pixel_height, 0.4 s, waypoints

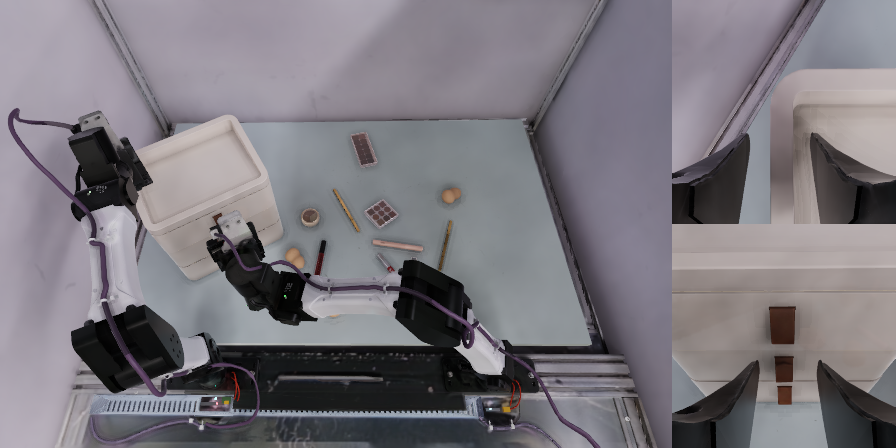R -242 743 420, -50 6 86, 87 1 50, 42. L -462 679 529, -43 51 75, 87 0 50, 44. Camera 949, -2 86 51, 100 2 0

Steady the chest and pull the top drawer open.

R229237201499499499499 L126177270
